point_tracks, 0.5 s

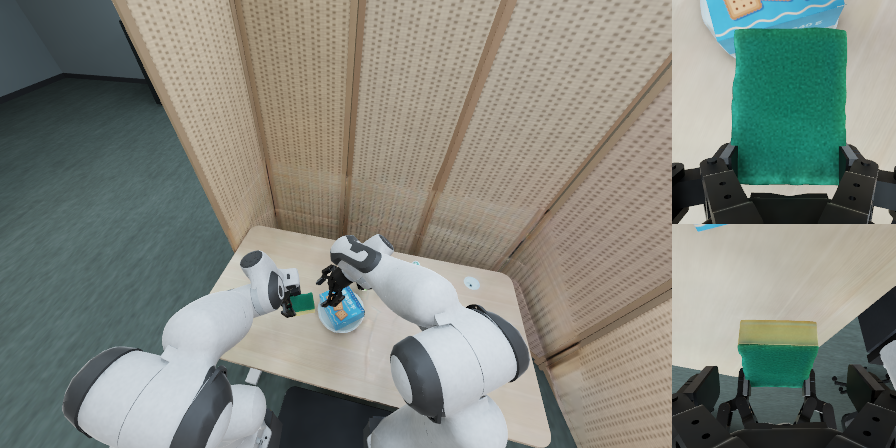R -56 259 990, -66 62 44, 23 71 -66, 85. L -166 308 1014, 24 63 74, 21 71 -68, 59. Camera 1129, 2 -69 -72
0: (342.5, 276.8, 0.938)
1: (318.2, 281.8, 1.025)
2: (323.7, 307.0, 0.956)
10: (279.6, 291.0, 0.926)
11: (293.1, 315.0, 0.987)
12: (291.1, 295.9, 1.041)

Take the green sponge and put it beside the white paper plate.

0: (341.9, 276.5, 0.945)
1: (317.8, 281.2, 1.032)
2: (322.4, 306.2, 0.962)
10: (279.6, 291.0, 0.926)
11: (292.6, 310.0, 1.001)
12: (291.6, 300.5, 1.027)
